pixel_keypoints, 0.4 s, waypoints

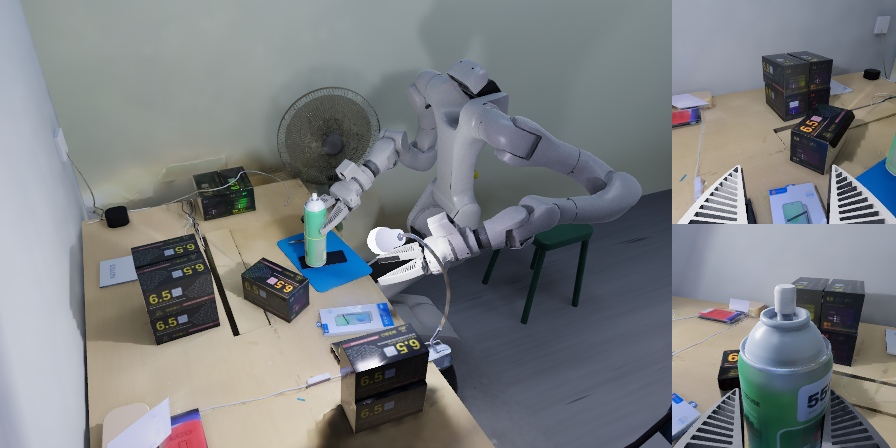R -65 1 1573, -67 67 -32, -70 -41 59, 74. L 120 114 1337, -91 32 25, 3 -56 83, 75. Camera 1062, 0 -83 -56

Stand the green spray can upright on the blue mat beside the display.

R530471496514519499497505489 L592545500546549502548588497
